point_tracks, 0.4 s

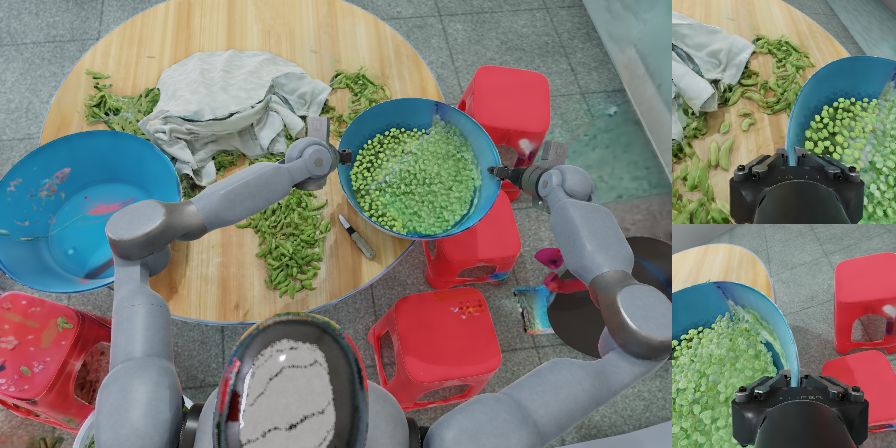R 401 -139 1322, -24 -22 94, 95 16 28, 9. L 18 -176 1317, 25 -16 96, 97 5 -24, 10. Camera 1206, 2 -44 -90
0: (518.1, 176.3, 1.209)
1: (486.4, 169.0, 1.318)
2: (496.2, 171.1, 1.326)
10: (331.1, 157.3, 1.203)
11: (348.7, 155.8, 1.314)
12: (337.4, 155.5, 1.321)

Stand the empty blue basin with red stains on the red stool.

0: (517.0, 176.5, 1.210)
1: (479.6, 168.3, 1.314)
2: (500.1, 172.6, 1.332)
10: (331.4, 156.6, 1.201)
11: (354.9, 155.4, 1.308)
12: (331.6, 154.8, 1.323)
